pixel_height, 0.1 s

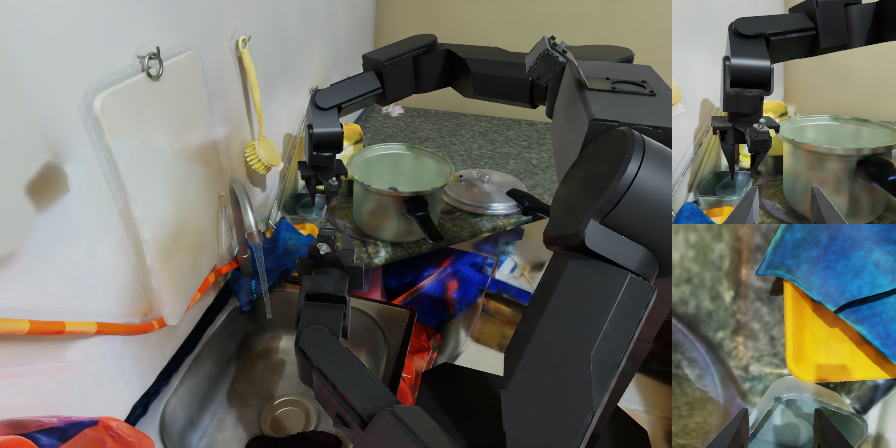R -37 547 888, -7 100 2, -97 -6 -23, 31. L 0 437 611, 11 -25 96, 99 -1 -12, 25. Camera 656, 0 57 82, 100 0 0

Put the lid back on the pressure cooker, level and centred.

R317207097500500499499 L337232219500500500501
